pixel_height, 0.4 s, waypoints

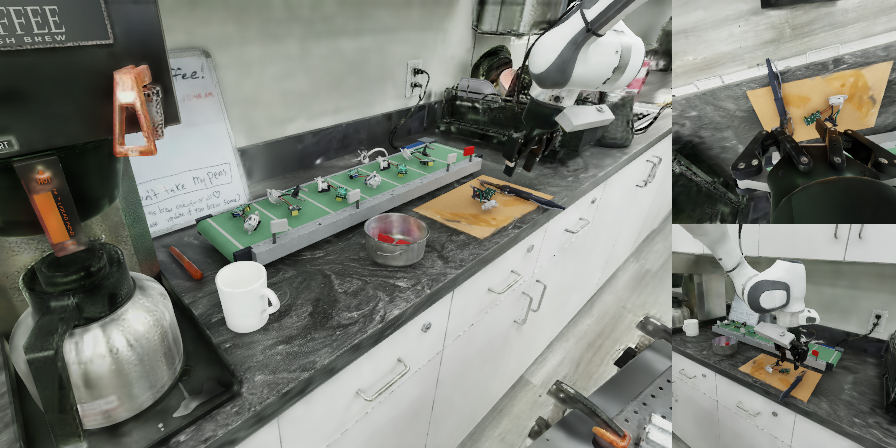R 420 341 848, -11 98 15, -88 -2 -47, 59. Camera 425, 0 49 87, 100 1 0

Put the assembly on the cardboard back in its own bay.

R499181078513544507499
